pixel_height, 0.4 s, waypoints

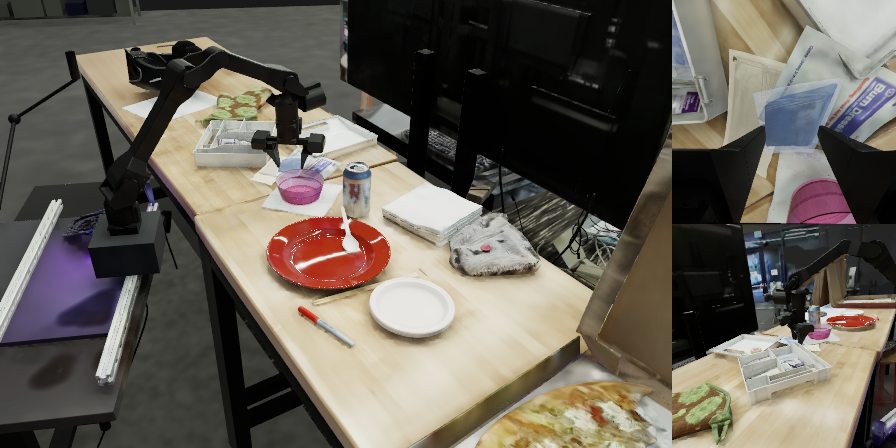R -121 694 1377, 1 99 10, 99 0 -13, 55. Camera 718, 0 54 84, 100 0 0

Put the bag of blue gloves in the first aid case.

R289142091500500500496
